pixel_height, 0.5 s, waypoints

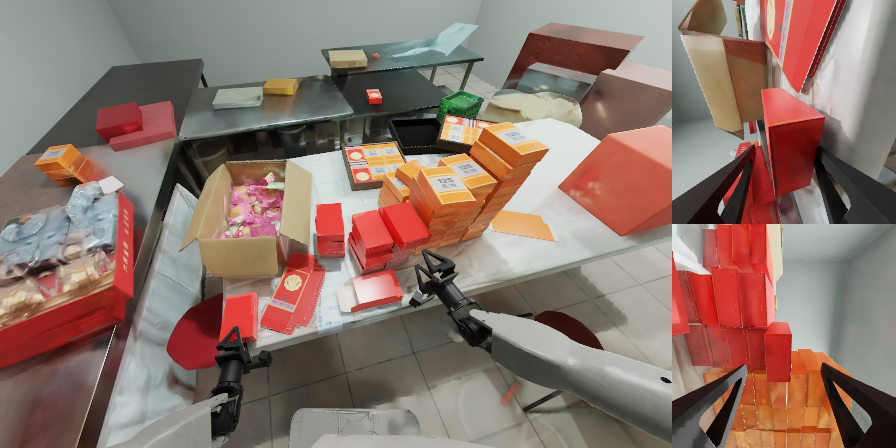R 249 616 360, -43 1 90, 0 -100 0, 88. L -307 784 193, -16 34 93, 8 94 -33, 66. Base. Camera 828, -1 77 63, 100 1 0

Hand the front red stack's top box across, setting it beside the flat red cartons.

R425256206500518500501 L236333063482500498524 B500500500
